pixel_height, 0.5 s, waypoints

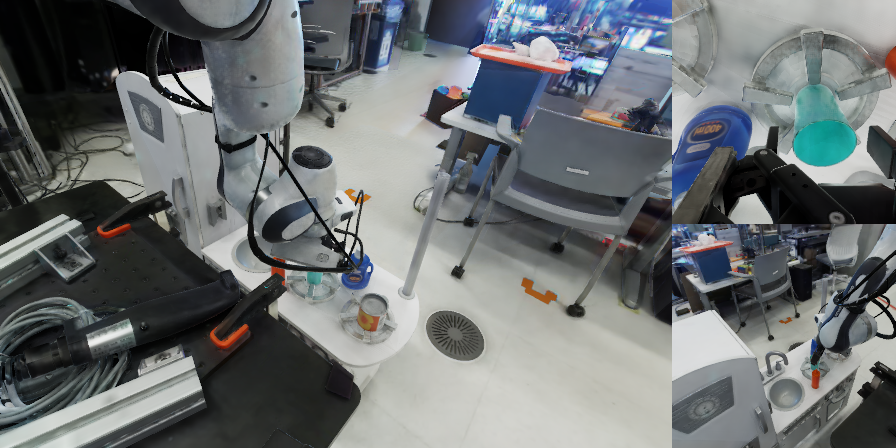R 12 595 601, 6 97 24, -97 0 25, 70. Camera 675, 6 61 79, 99 -10 0

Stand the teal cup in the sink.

R315265068498500501499
